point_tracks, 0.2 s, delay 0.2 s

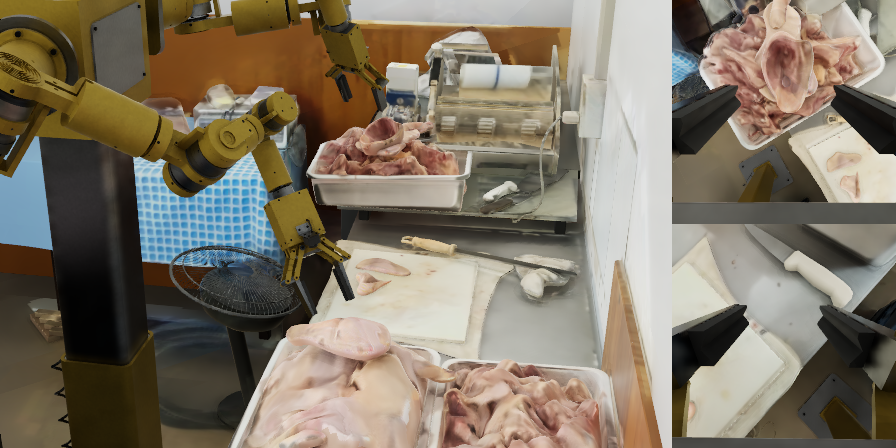R -8 155 1823, 40 91 -9, -84 32 -44, 71. L 69 -274 2234, 28 67 69, 76 28 -58, 89. Camera 940, 0 -92 -40
0: (306.4, 247.7, 1.834)
1: (351.6, 297.5, 1.843)
2: (311.0, 314.8, 1.803)
10: (352.0, 64.7, 2.151)
11: (384.7, 110.4, 2.202)
12: (347.6, 100.7, 2.265)

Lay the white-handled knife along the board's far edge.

0: (282.5, 268.8, 1.810)
1: (335.4, 312.4, 1.814)
2: (302.6, 328.6, 1.747)
10: (351.9, 64.8, 2.151)
11: (385.0, 110.5, 2.201)
12: (347.2, 100.9, 2.266)
